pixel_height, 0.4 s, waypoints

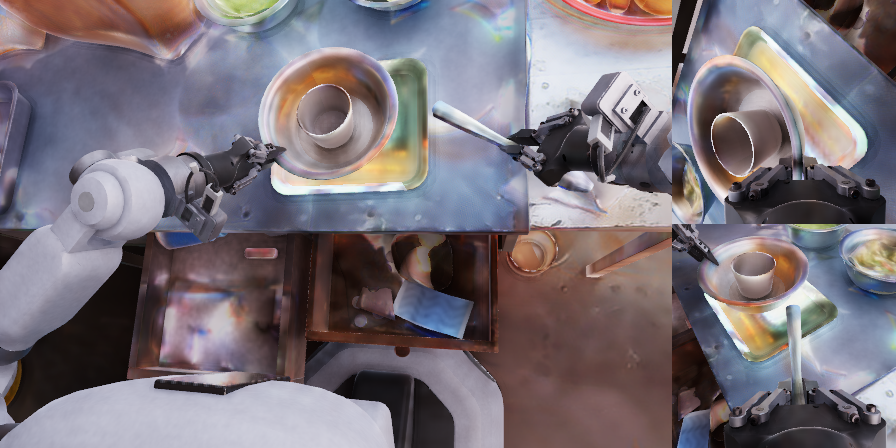R 56 694 267, -54 75 39, 58 0 81, 13. L -285 738 305, 36 81 46, -64 57 -51, 11. Camera 1059, -25 94 23, 97 25 0

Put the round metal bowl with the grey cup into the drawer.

R434127344500500500487 L206216315500501501489
